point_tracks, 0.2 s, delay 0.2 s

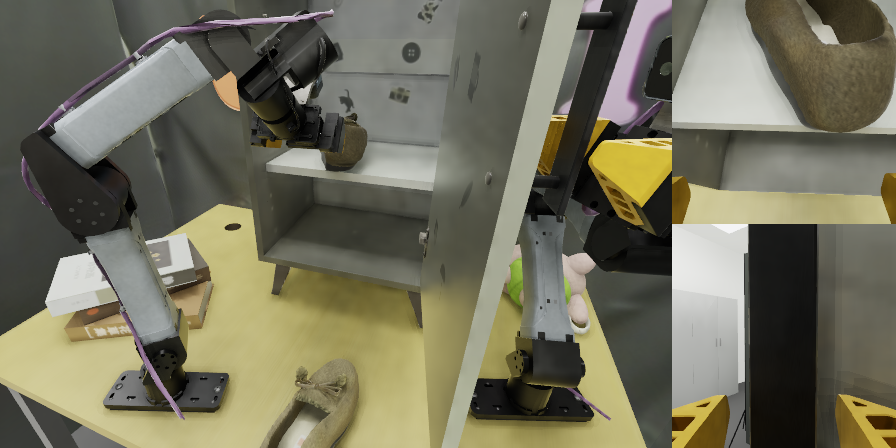R 161 -54 238, -90 -27 -35, -20 -46 86, 49. L -54 -140 612, 22 18 96, 96 13 -25, 93. Camera 561, 0 -89 -46
0: (674.0, 196.3, 0.280)
1: (619.4, 159.3, 0.208)
2: (538.3, 131.6, 0.268)
10: (279.1, 109.3, 0.497)
11: (336.4, 145.6, 0.598)
12: (275.2, 140.9, 0.626)

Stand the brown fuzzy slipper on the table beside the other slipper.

0: (674.0, 196.3, 0.280)
1: (619.8, 159.4, 0.208)
2: (538.1, 131.5, 0.268)
10: (311.3, 109.4, 0.506)
11: (358.7, 136.6, 0.615)
12: (296.4, 133.5, 0.634)
